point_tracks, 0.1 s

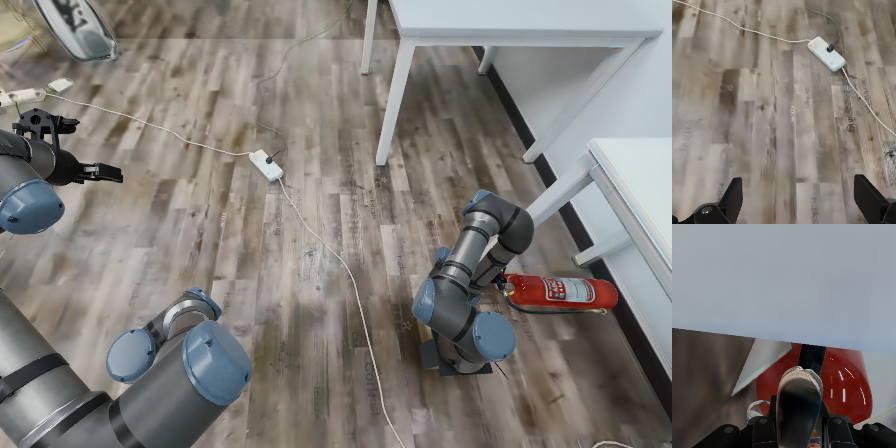R 737 256 1277, 91 40 14, 34 -48 -81, 30. L -568 -109 697, -6 4 100, 100 -2 7, 87. Camera 1277, 3 -51 -86
0: (478.7, 271.2, 1.260)
1: (496.7, 283.1, 1.297)
2: (505.8, 279.5, 1.257)
10: (58.3, 167.6, 0.577)
11: (125.8, 179.1, 0.700)
12: (79.5, 179.7, 0.693)

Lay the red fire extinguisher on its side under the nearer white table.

0: (478.3, 271.8, 1.267)
1: (498.8, 282.5, 1.293)
2: (502.4, 281.1, 1.277)
